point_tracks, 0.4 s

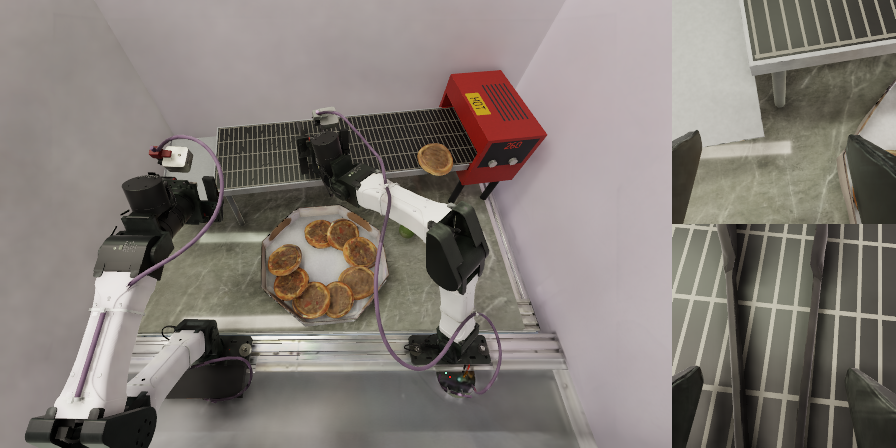R -44 -194 837, -25 -61 75, 97 -21 14, 80. L -307 -57 692, 2 -55 84, 100 3 -1, 81. Camera 856, 1 -51 -86
0: (330.4, 175.3, 0.747)
1: (302.5, 157.3, 0.830)
2: (337.8, 150.8, 0.844)
10: (177.8, 228.4, 0.592)
11: (224.0, 199.7, 0.692)
12: (180.0, 198.4, 0.693)

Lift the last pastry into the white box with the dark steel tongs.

0: (331.4, 179.8, 0.762)
1: (304.1, 161.1, 0.844)
2: (337.6, 154.6, 0.858)
10: (177.9, 228.4, 0.592)
11: (224.0, 199.8, 0.692)
12: (180.2, 198.5, 0.693)
